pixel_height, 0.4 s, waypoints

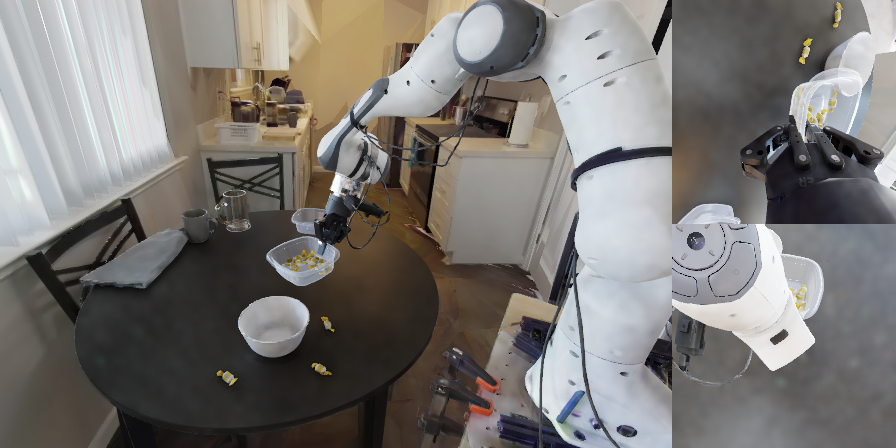R -24 463 825, -32 91 -27, -69 -42 -59, 17. Camera 594, 1 42 91, 100 -2 0

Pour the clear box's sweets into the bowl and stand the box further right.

R303233207524452473499
